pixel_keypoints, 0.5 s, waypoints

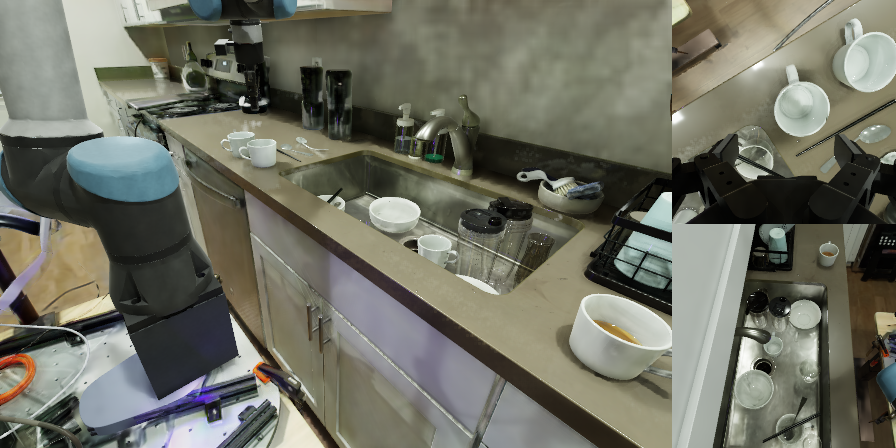R -230 -346 930, -1 81 59, -15 -59 80, 85. Camera 362, 0 -87 -50

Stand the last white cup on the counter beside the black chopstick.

done
